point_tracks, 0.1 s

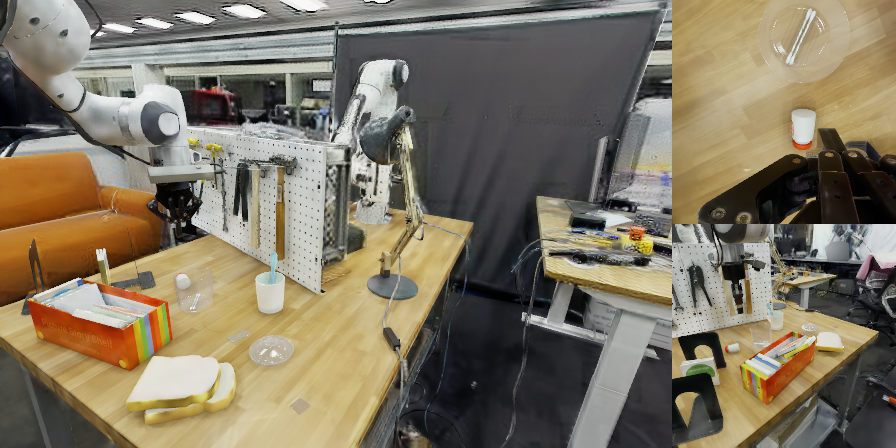R -405 19 852, -3 96 29, -83 14 -54, 0. Camera 481, 4 -95 -31
0: (173.3, 185.4, 0.817)
1: (182.9, 230.9, 0.857)
2: (174.5, 232.1, 0.846)

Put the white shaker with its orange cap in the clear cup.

0: (175.9, 186.0, 0.825)
1: (185.7, 230.8, 0.868)
2: (177.4, 232.1, 0.857)
